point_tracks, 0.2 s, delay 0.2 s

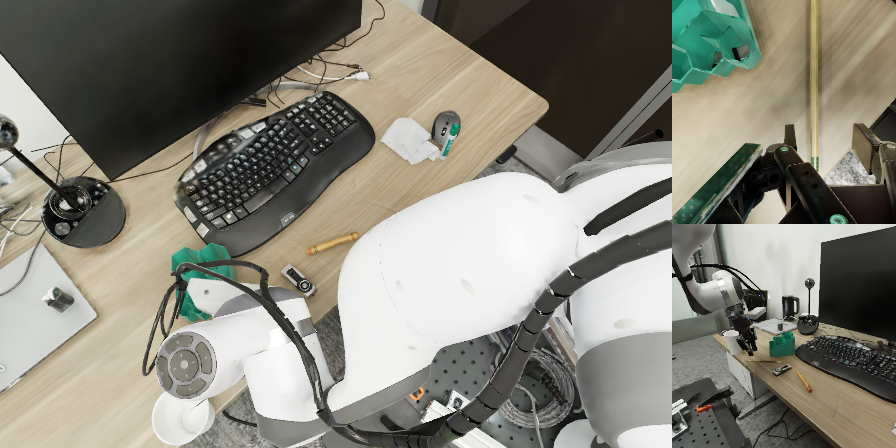R -154 219 786, 1 20 98, 100 9 -3, 48. Camera 857, 1 -45 -89
0: (236.3, 349.1, 0.669)
1: (233.6, 341.8, 0.787)
2: (270.3, 345.6, 0.785)

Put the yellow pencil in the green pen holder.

0: (234.9, 350.4, 0.673)
1: (232.5, 342.8, 0.791)
2: (269.1, 346.5, 0.789)
